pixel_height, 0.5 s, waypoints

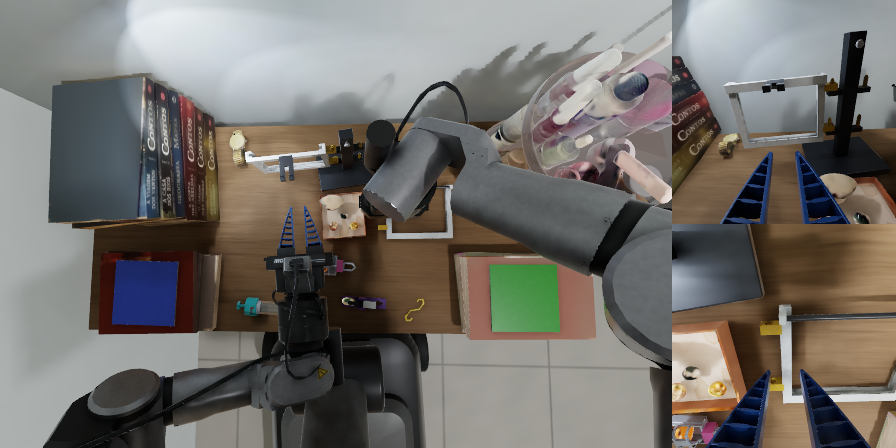R 79 669 66, 0 100 -9, 100 0 1, 29. L -99 591 63, -8 5 100, 99 7 8, 22. Camera 700, -5 100 7, 100 5 0

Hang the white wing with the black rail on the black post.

R389217013501500500471 L298214109500500500501
